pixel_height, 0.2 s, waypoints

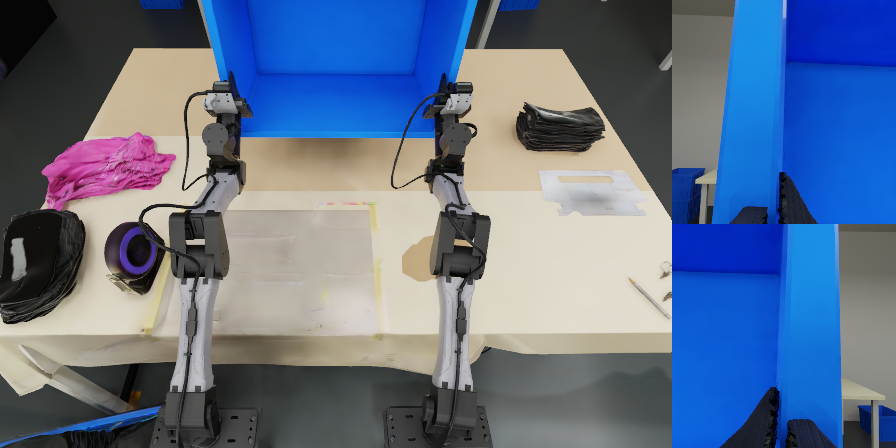R 269 537 804, -2 -52 85, 100 2 3, 5. L -252 530 797, 1 -54 84, 100 0 -2, 5. Camera 849, 0 82 57, 100 -1 0

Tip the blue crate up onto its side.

R442093271507503499495 L233091278499498500495
